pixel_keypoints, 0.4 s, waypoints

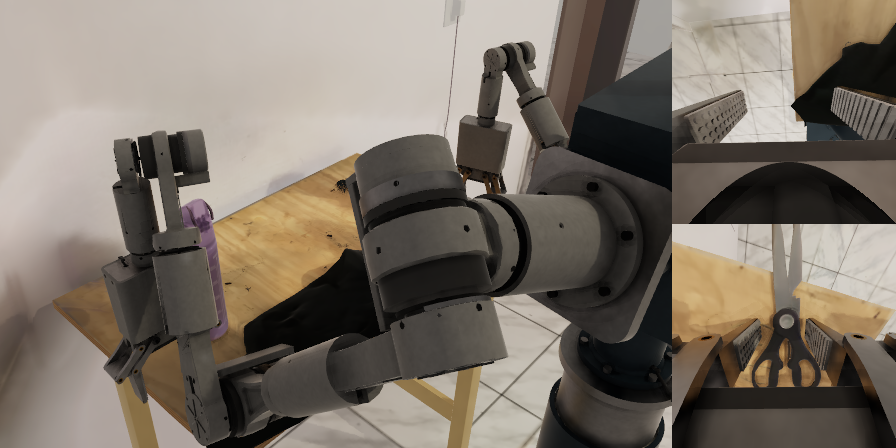R 294 -34 1379, -1 84 54, 87 27 -41, 49. L -216 205 855, 1 84 54, 72 -38 58, 81. Camera 750, 0 -84 -55

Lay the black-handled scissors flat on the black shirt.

R645404505633475498643481511 L323627500369702500304761500
